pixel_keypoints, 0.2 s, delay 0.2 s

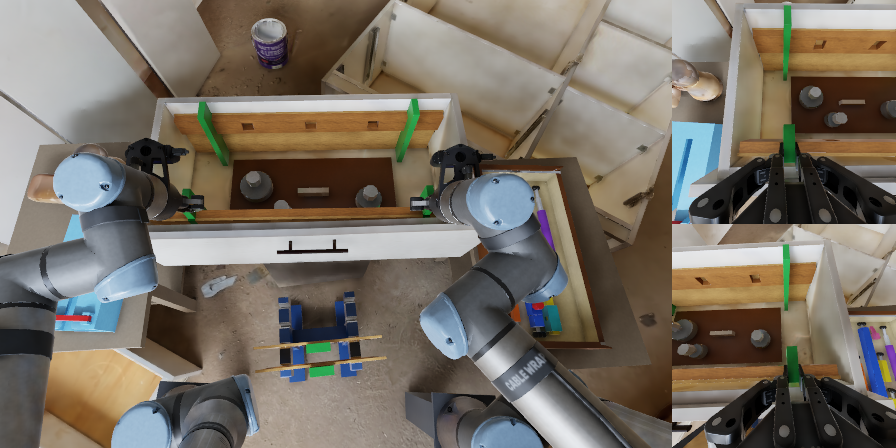R 210 -46 763, -4 -5 100, 100 -2 3, 18. L -325 -36 745, -3 6 100, 100 -2 3, 18. Camera 1476, 2 -37 -93

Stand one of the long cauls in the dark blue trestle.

R615466494590468495599467494 L324462494355473495346474495
